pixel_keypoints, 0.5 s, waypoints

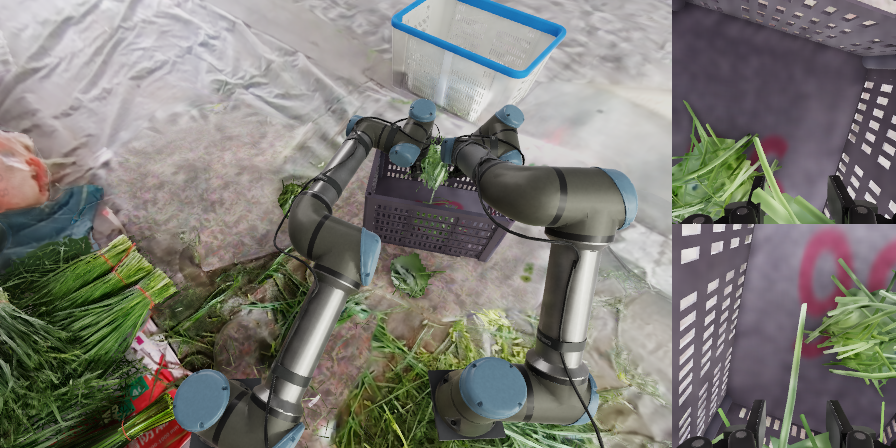R 405 -192 1350, -31 40 86, 3 91 -41, 44. L 274 -192 1338, 8 41 91, -4 -91 41, 44. Camera 1237, -1 -56 -83

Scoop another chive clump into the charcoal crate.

R628398516608416513609435516 L580397515575416512576435515
